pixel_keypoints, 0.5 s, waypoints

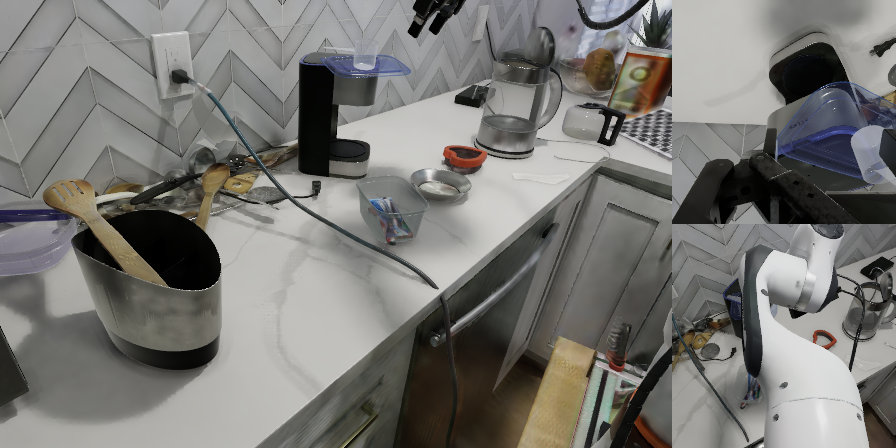R 170 -372 866, -40 62 68, -63 36 -69, 75. Camera 455, 5 -85 -52

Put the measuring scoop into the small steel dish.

R594124478564199482545206466
